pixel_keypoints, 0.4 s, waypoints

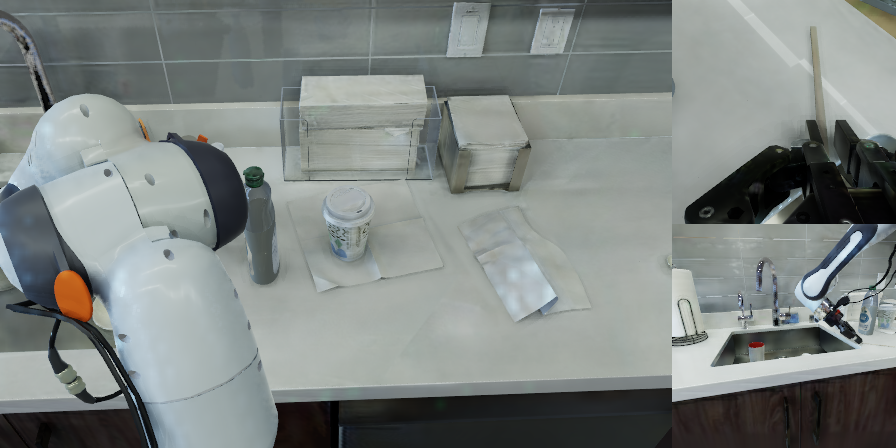R -243 148 1038, 64 75 17, -55 60 -58, 18. Camera 862, 0 -70 -72

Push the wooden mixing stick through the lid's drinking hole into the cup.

R303552505362620505344647503
